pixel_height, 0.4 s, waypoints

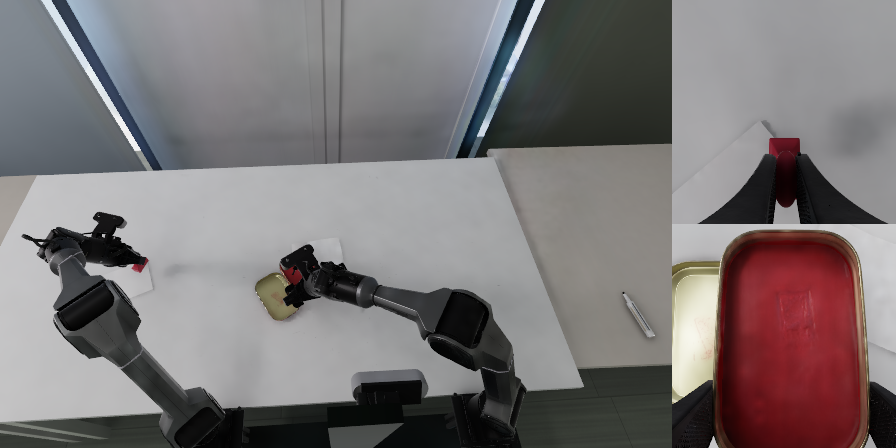R -65 863 401, -24 89 39, 83 -1 55, 81. L -533 862 481, 14 91 39, 96 -4 -26, 11. Camera 949, 0 83 56, 100 0 0

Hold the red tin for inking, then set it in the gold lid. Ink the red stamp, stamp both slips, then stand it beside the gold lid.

R310284086500500500485 L128253101501499502489
